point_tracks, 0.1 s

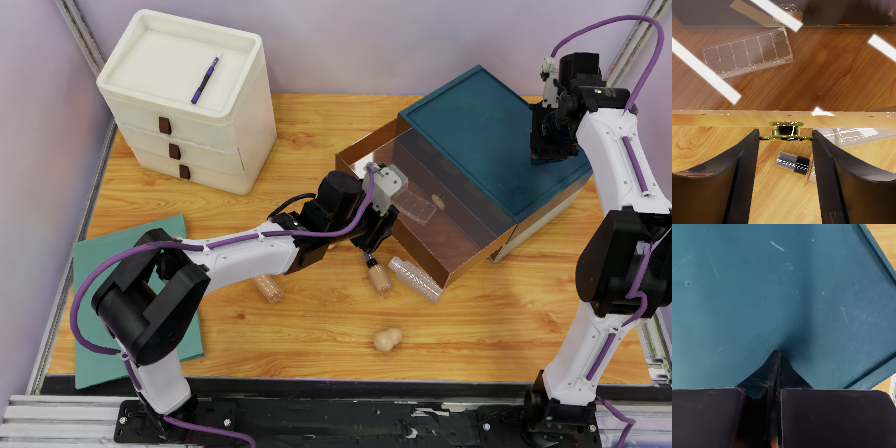R 375 -125 979, 3 1 100, 100 6 -3, 0. L 85 -3 967, 69 -20 70, 61 68 -40, 39. Camera 960, 0 -51 -86
0: (561.2, 147.2, 0.859)
1: (530.4, 156.9, 0.980)
2: (541.2, 157.5, 0.979)
10: (337.3, 236.7, 0.884)
11: (392.1, 233.6, 0.955)
12: (371.5, 211.7, 0.979)

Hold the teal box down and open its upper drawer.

0: (559.8, 149.6, 0.866)
1: (529.1, 160.6, 0.986)
2: (539.8, 161.2, 0.985)
10: (336.8, 237.2, 0.883)
11: (390.8, 233.4, 0.955)
12: (372.6, 213.8, 0.977)
